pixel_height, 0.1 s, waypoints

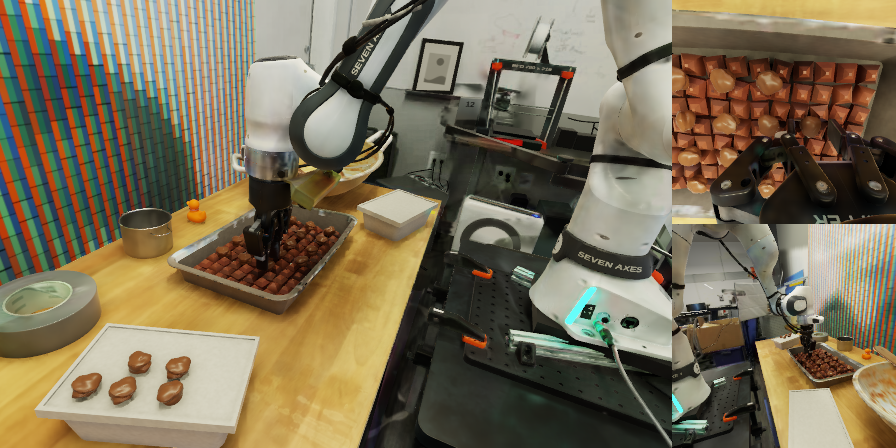R -87 373 592, -1 100 0, -31 0 -95, 38. Camera 417, 5 44 90, 99 -11 0

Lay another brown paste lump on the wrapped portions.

R270246077500501499499
